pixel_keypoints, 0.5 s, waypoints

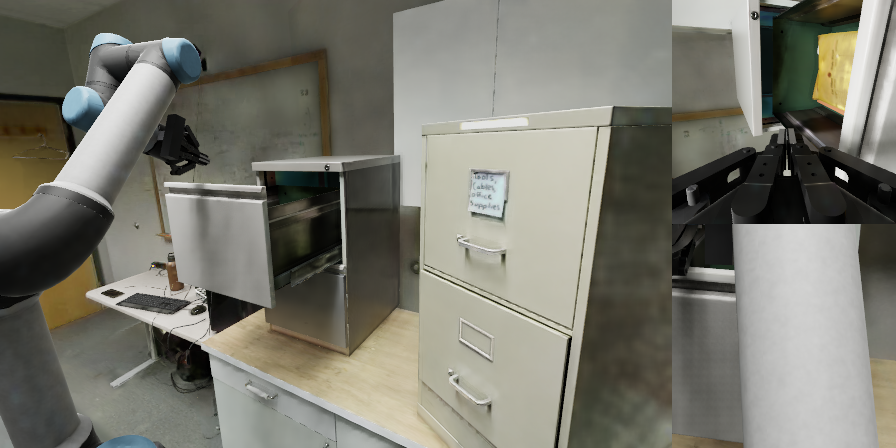R -342 -165 888, 41 15 90, -12 99 -11, 1. Camera 739, -4 -97 -23

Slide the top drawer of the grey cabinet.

R307427477355441473353449475
